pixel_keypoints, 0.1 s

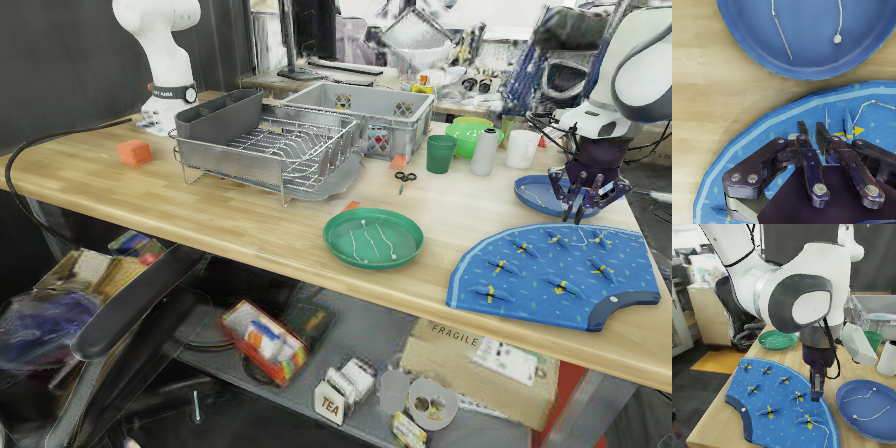R 451 -16 723, -3 84 55, 92 23 -31, 16. Camera 414, 2 -84 -54

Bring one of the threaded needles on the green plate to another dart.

R730390477700475483717485473
